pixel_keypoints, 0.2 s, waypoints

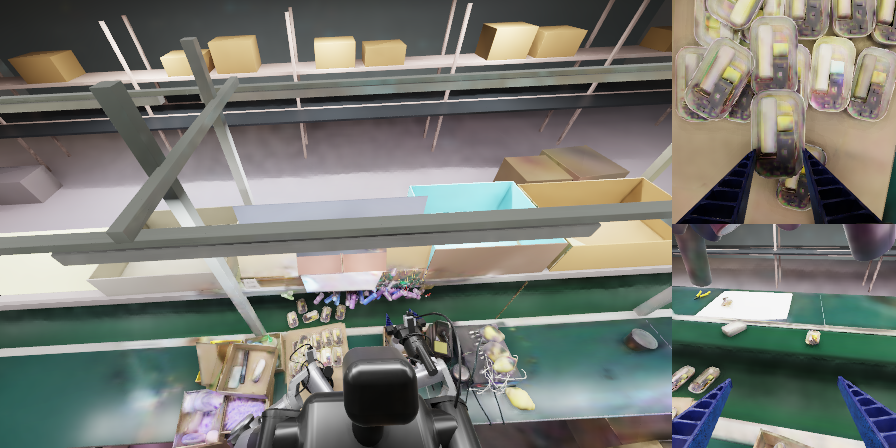R 279 396 1146, -19 -49 85, 98 -18 11, 103. L -84 678 1139, -7 43 90, 96 -21 17, 48. Camera 1337, -3 -70 -71

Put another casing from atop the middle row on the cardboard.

L474754475480745477469750478
